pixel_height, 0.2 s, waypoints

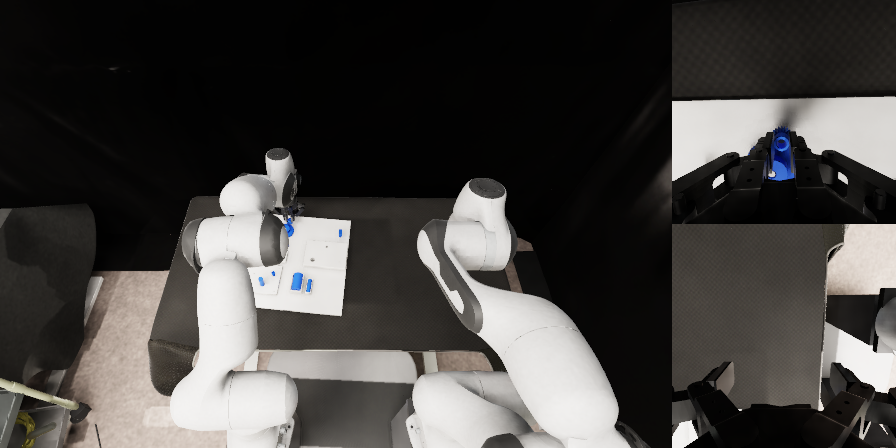R 293 894 474, -1 100 -3, -1 -3 -100, 85. L -174 1154 837, 1 100 -1, 100 -1 -10, 14. Camera 1202, 0 82 57, 100 0 0

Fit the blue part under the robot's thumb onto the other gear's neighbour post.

L290219040501500501489
